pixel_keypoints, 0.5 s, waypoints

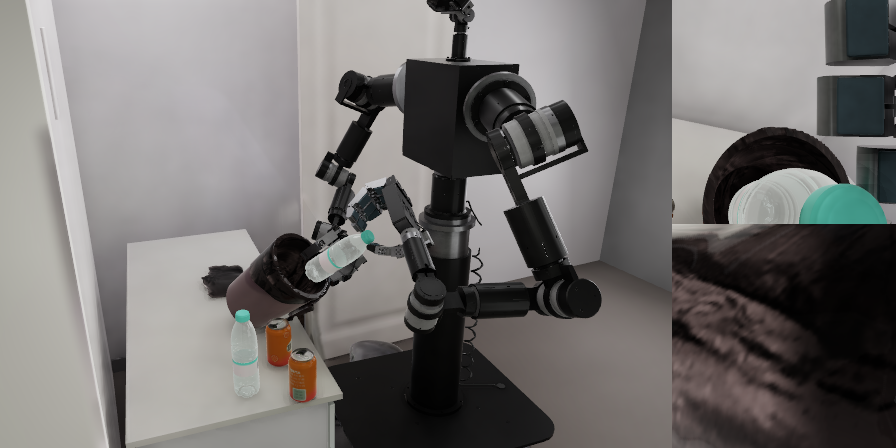R -49 156 1558, -74 67 -2, 40 47 79, 13, tips -114 -68 128, -102 -103 126, -66 -105 120, -46 -126 113. L 70 31 1325, -79 50 35, -46 -86 20, 19, tips -112 67 130, -106 109 127, -68 109 121, -46 127 114. Base. Camera 842, 0 -94 -34

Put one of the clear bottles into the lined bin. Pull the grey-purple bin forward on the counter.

R515539499481579501485584497t500500500i500500501r500500500 L547503533505533530511549534t500499501i500500500m500500500r500500500 B500500500
